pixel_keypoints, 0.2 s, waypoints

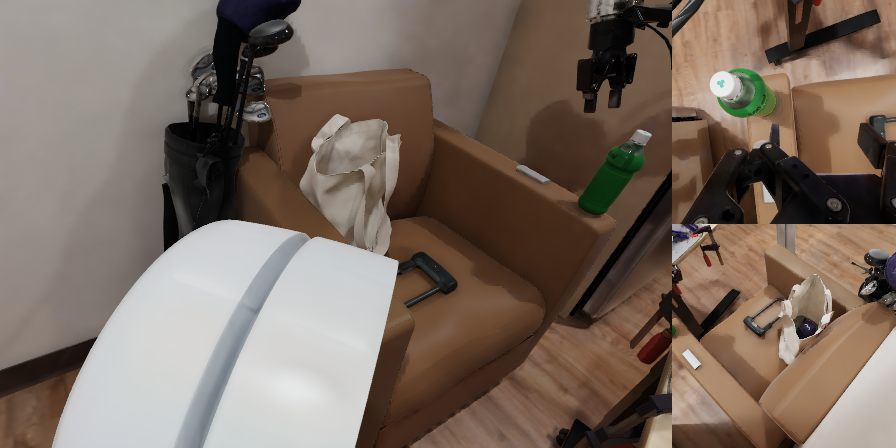R 552 -241 793, 11 94 33, -91 23 -35, 71. Camera 482, 9 -79 -60

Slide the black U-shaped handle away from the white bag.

R738258506745346503717354507
